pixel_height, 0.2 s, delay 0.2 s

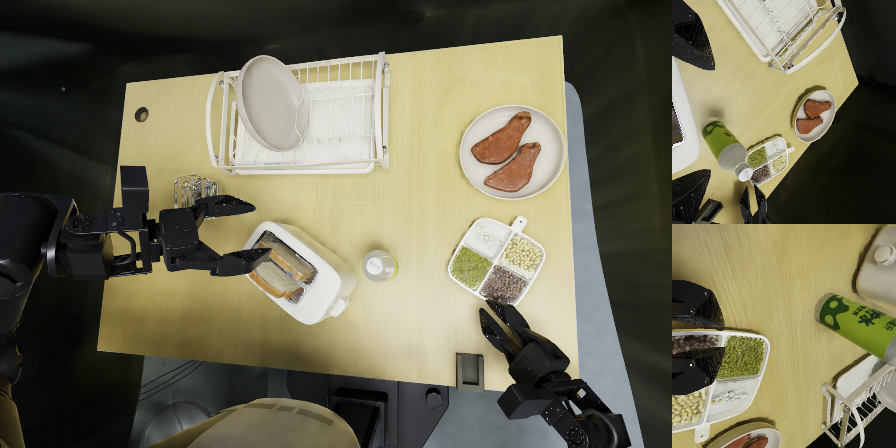R 129 791 -82, -46 63 63, 44 -46 77, 20. L -254 555 67, 74 65 17, 50 -36 -79, 92. Camera 852, -23 97 12, 97 23 0

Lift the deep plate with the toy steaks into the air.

R481244049507528512501 L267228297500500500499
